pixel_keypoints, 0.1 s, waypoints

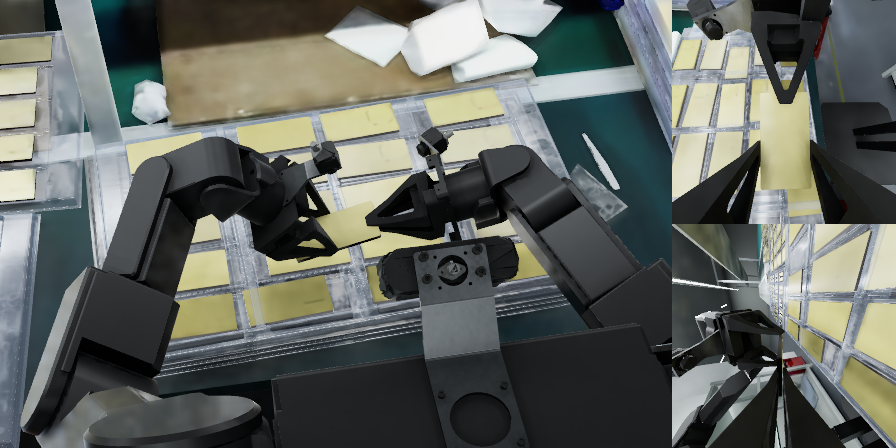R 47 -4 1350, -95 28 10, 25 57 78, 4. L -14 8 1350, 68 36 64, 17 77 -62, 53. Camera 1170, 0 -62 -78

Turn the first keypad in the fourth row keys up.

R632455501533490501536505498 L414454500493543502483478498
